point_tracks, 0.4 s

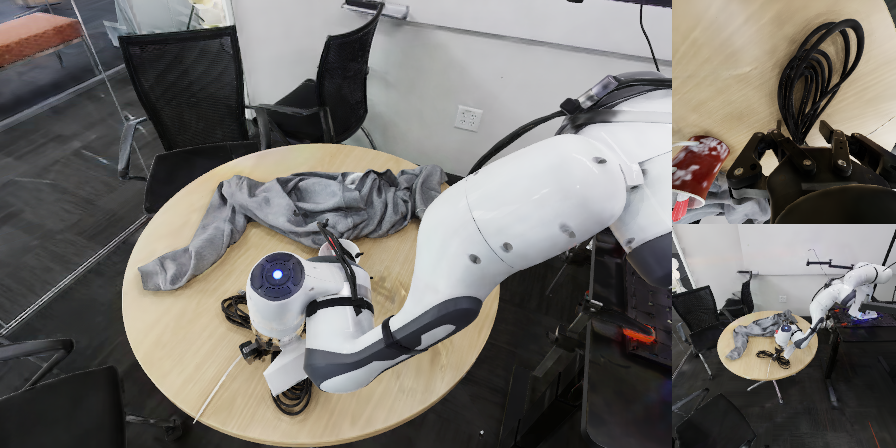R -115 248 788, -11 54 84, -85 38 -36, 68. Camera 756, -1 -70 -71
0: (277.9, 328.9, 0.688)
1: (298.0, 337.0, 0.804)
2: (258.1, 358.8, 0.772)

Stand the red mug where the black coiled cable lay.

0: (278.2, 322.5, 0.660)
1: (298.8, 331.9, 0.776)
2: (258.0, 354.2, 0.745)
